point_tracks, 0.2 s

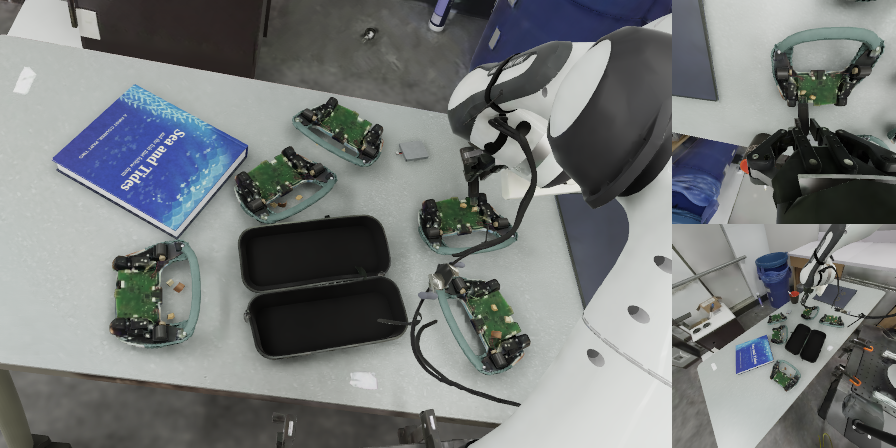R 240 -87 1090, -24 31 92, -95 11 -29, 18. Camera 888, 18 -54 -82
0: (511.8, 142.5, 0.980)
1: (487.0, 171.8, 1.096)
2: (467.1, 173.8, 1.085)

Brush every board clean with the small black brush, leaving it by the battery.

0: (514.0, 150.6, 0.976)
1: (484.2, 179.7, 1.089)
2: (473.8, 180.7, 1.083)
